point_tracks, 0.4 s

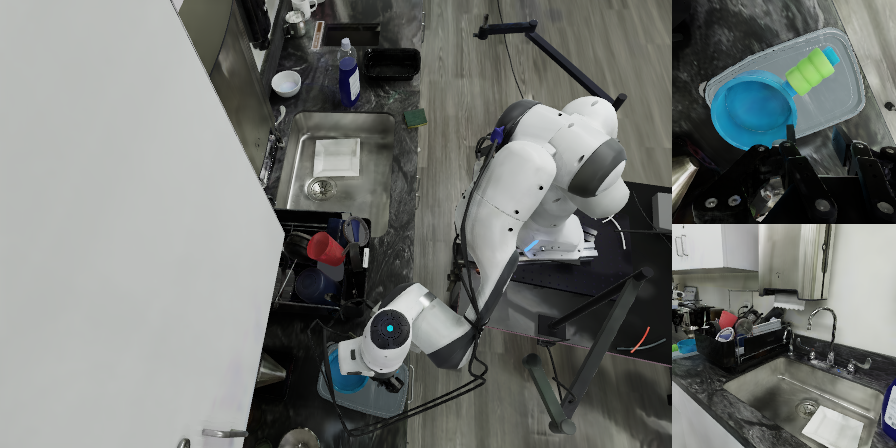R 91 372 980, -1 55 83, 75 55 -36, 40. Camera 1324, -10 -46 -88
0: (378.3, 363.3, 0.880)
1: (363.9, 367.9, 0.991)
2: (383.3, 385.0, 0.969)

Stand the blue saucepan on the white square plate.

0: (368.4, 369.7, 0.900)
1: (355.2, 374.0, 1.010)
2: (373.6, 391.0, 0.988)
